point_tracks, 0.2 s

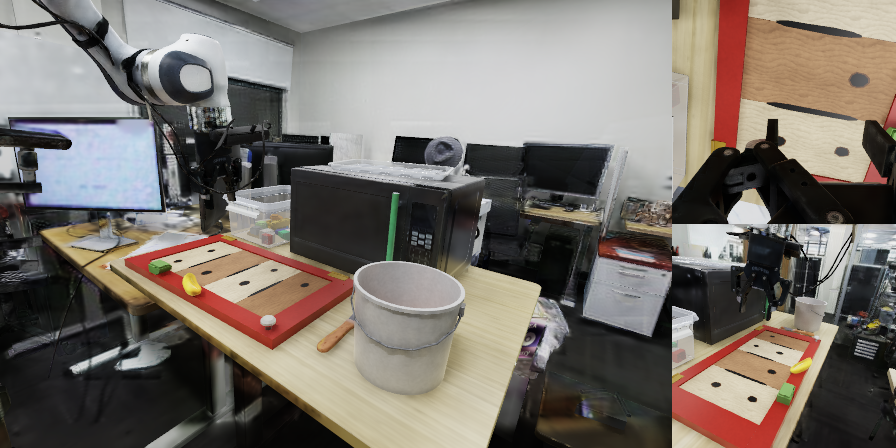R -275 -52 776, -1 93 37, -45 33 -83, 64. Camera 354, 5 -96 -27
0: (214.7, 151.6, 0.731)
1: (233.5, 197.7, 0.811)
2: (207.3, 207.3, 0.741)

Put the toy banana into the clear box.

0: (194.3, 168.1, 0.633)
1: (218.6, 220.4, 0.707)
2: (177.3, 228.4, 0.653)
